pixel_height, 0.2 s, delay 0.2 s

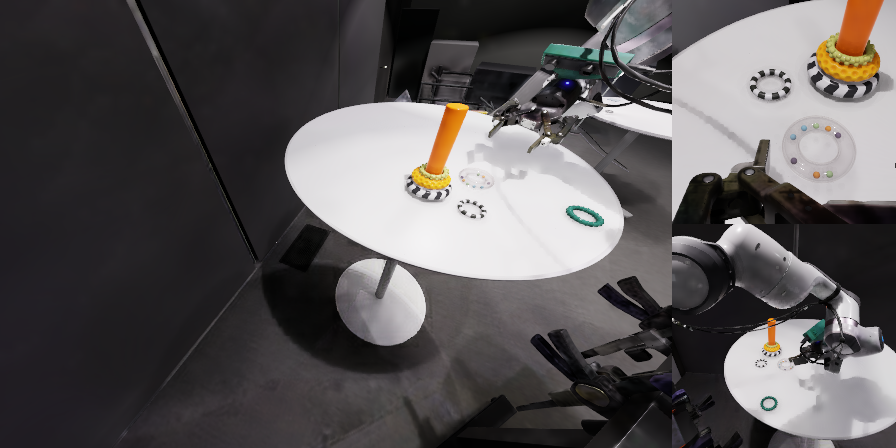R 416 234 494, -71 53 -47, -55 0 83, 88. Camera 329, 1 73 69, 100 -1 0

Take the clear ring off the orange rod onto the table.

R510143098499500500500
